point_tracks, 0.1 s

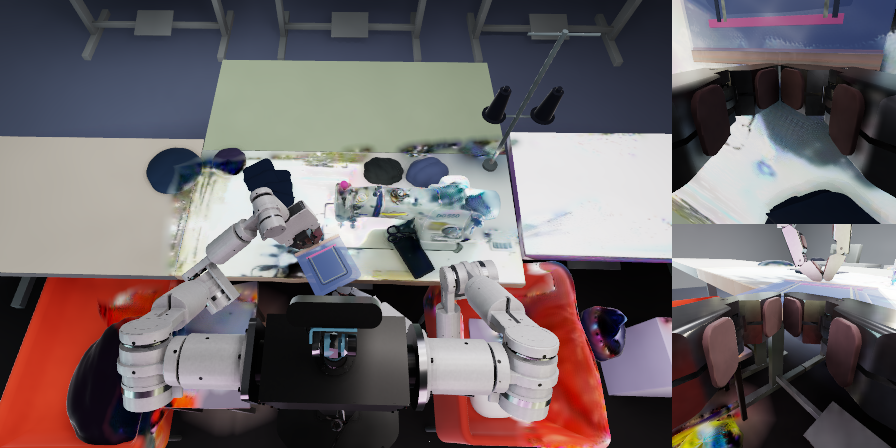R 0 243 1437, -75 -54 38, 66 -67 35, 17. L -90 68 1526, 27 32 91, -85 52 7, 13. Camera 1393, -1 -46 -89
0: (362.0, 312.9, 1.391)
1: (332.7, 295.7, 1.430)
2: (339.5, 288.3, 1.443)
10: (301.3, 232.3, 1.417)
11: (308.7, 244.0, 1.527)
12: (316.1, 239.6, 1.524)

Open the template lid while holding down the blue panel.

0: (360.1, 312.9, 1.391)
1: (330.7, 295.9, 1.430)
2: (337.5, 288.4, 1.443)
10: (299.5, 232.2, 1.416)
11: (306.5, 244.3, 1.526)
12: (313.8, 239.8, 1.524)
